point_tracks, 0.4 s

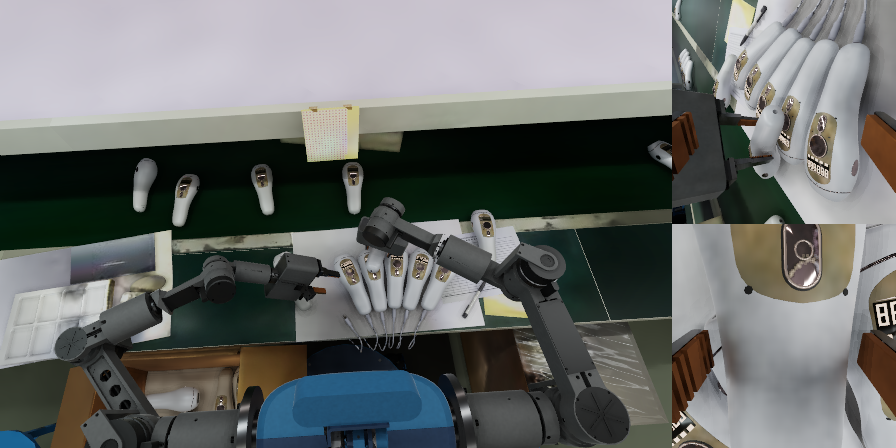R 126 79 1127, -1 40 92, 94 32 -13, 60. L -20 153 983, 85 19 50, -48 66 57, 68. Camera 1124, -2 -46 -89
0: (383.1, 235.5, 1.017)
1: (365.6, 245.8, 1.133)
2: (391.0, 254.7, 1.122)
10: (286.3, 277.3, 0.924)
11: (320.4, 292.1, 1.009)
12: (336.3, 272.8, 0.958)

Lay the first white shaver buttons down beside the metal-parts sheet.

0: (383.0, 236.2, 1.021)
1: (365.5, 246.4, 1.137)
2: (390.8, 255.3, 1.126)
10: (286.0, 276.3, 0.923)
11: (320.4, 290.9, 1.008)
12: (336.1, 271.4, 0.958)
